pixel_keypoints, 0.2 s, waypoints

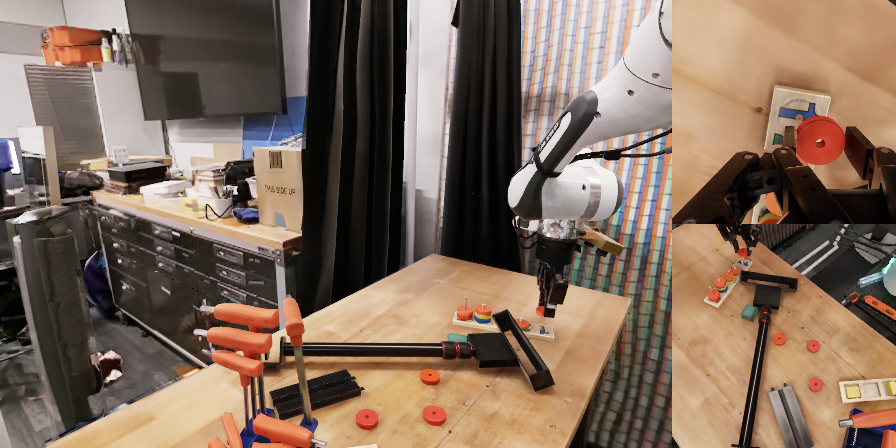R 459 183 860, 2 97 25, -23 25 -94, 35. Camera 475, -2 -97 -25

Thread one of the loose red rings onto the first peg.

R713557519705630498707636538
